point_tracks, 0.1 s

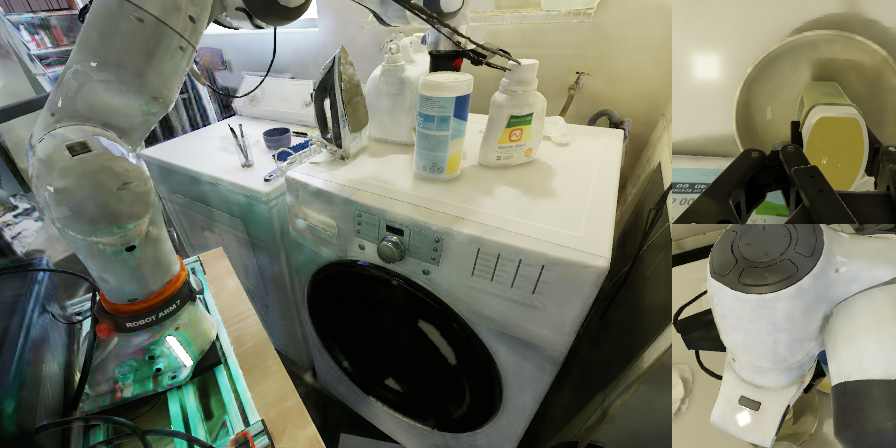R 272 -271 856, 8 82 57, -55 51 -66, 42. Camera 361, -8 -82 -56
0: (444.8, 71.6, 0.788)
1: (443.5, 117.6, 0.877)
2: (435.5, 124.8, 0.836)

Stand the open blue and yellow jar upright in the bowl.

0: (444.5, 77.1, 0.796)
1: (440.8, 124.5, 0.872)
2: (438.1, 127.1, 0.857)
